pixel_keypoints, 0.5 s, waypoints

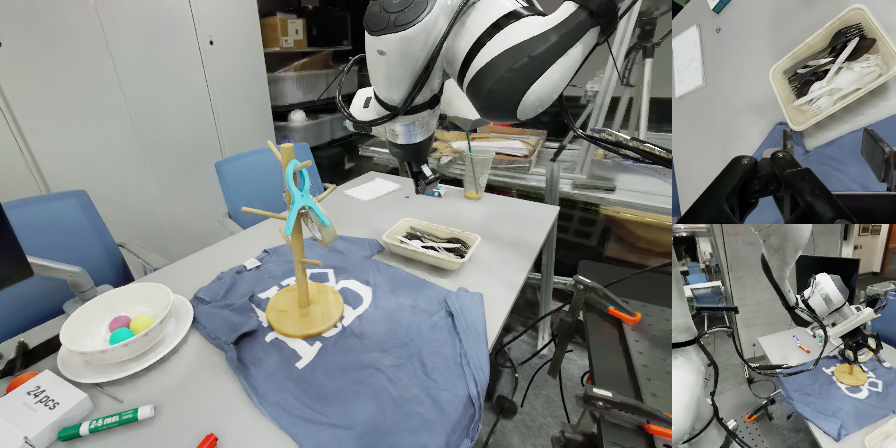R 148 -88 629, 24 37 89, 43 79 -45, 54. Camera 470, -4 -89 -45

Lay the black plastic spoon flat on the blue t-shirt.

R581392739587446668584474659
